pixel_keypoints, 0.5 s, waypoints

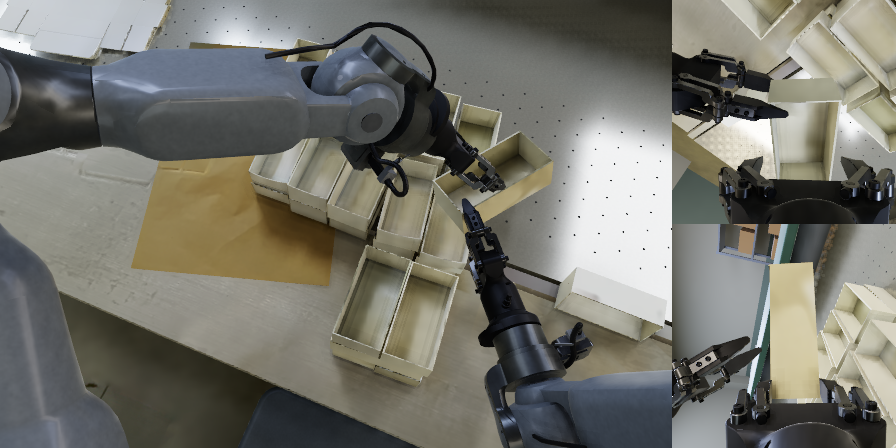R 191 -13 799, -19 -81 56, 22 52 83, 52. L 208 -81 774, 64 21 74, -43 -69 58, 89. Camera 967, 0 -43 -90

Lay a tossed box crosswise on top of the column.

R658593500629467503630504498 L617386544636393536678458542
